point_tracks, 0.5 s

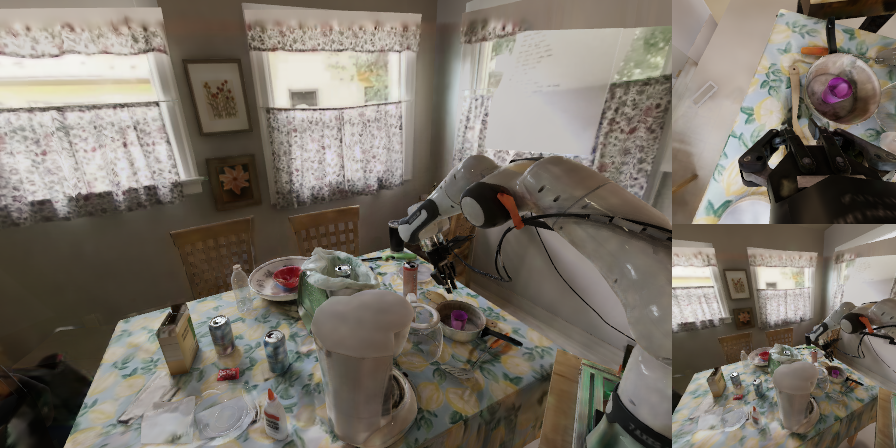R 438 244 1081, 38 92 -5, -75 28 -60, 34. Camera 722, -7 -93 -36
0: (439.2, 259.1, 1.087)
1: (455.4, 285.8, 1.097)
2: (448.1, 291.6, 1.065)

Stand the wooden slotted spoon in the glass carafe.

0: (440.0, 263.9, 1.093)
1: (456.0, 290.2, 1.104)
2: (448.8, 296.3, 1.072)
